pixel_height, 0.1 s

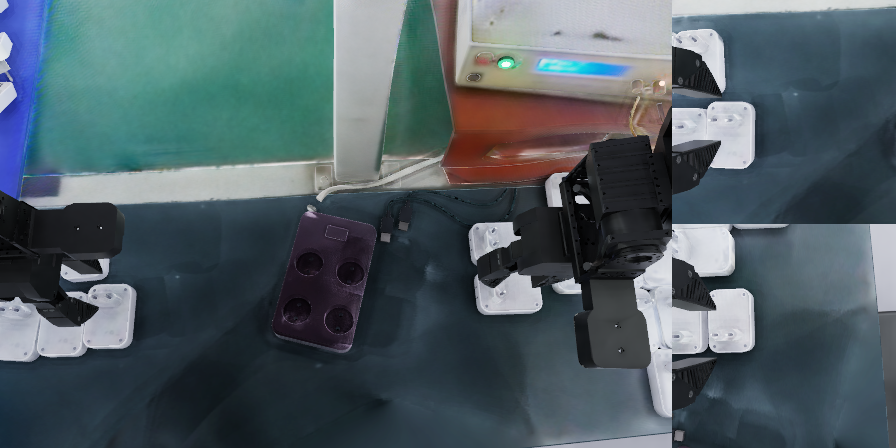R 218 654 158, 0 100 2, -100 0 -1, 46. L -308 665 144, 1 100 1, 3 1 -100, 41. Camera 757, 0 95 32, 100 0 0

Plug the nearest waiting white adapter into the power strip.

R515276103500500500501 L088291088499500500498
